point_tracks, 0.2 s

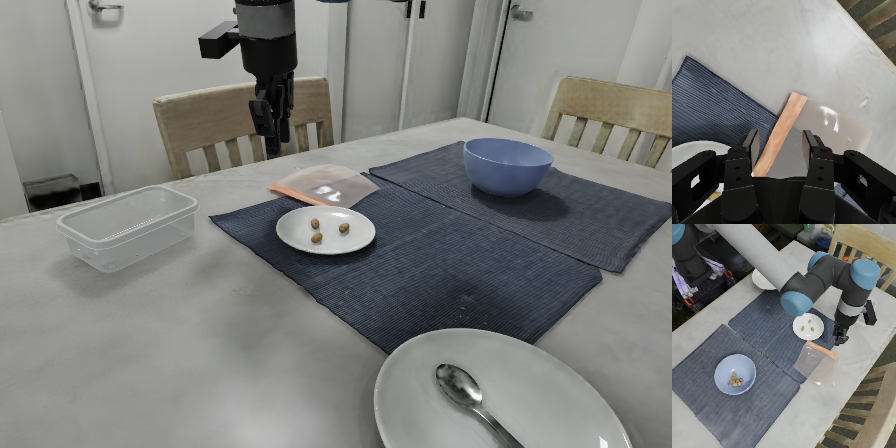R -88 -131 698, 1 80 60, 20 -60 78, 40. Camera 319, 5 -88 -46
0: (270.0, 58.5, 0.626)
1: (272.1, 147.3, 0.675)
2: (283.6, 129.8, 0.721)

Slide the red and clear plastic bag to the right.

0: (337.7, 32.5, 0.669)
1: (311.7, 113.6, 0.715)
2: (333.7, 106.6, 0.758)
